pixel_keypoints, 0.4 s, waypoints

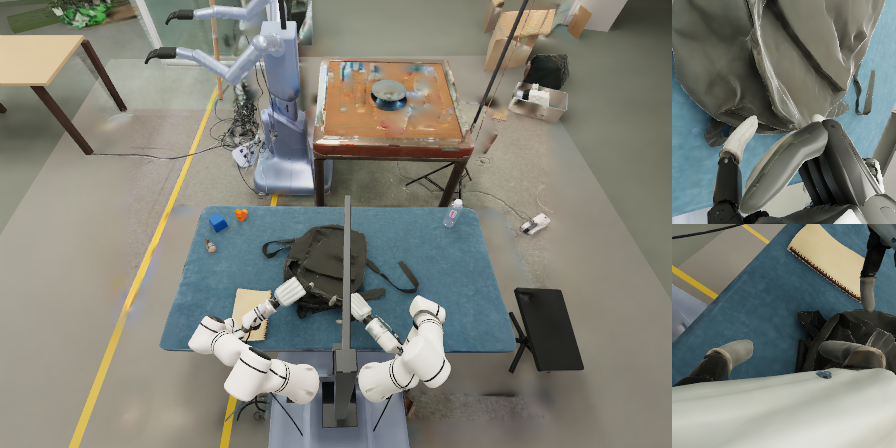R -3 349 1330, -78 41 47, -38 -91 15, 59, tips 4 91 131, -4 142 140, -16 83 83, -30 82 72, -46 85 63. L -128 263 1376, 56 23 79, 72 -61 -33, 56, tips 22 84 132, 36 133 144, 36 81 84, 45 81 67, 59 83 57. Camera 1399, 0 -57 -82

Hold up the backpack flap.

R519619490503636522494606510t500501499i500499500 L440590474465578485451600482t500499501i499503500
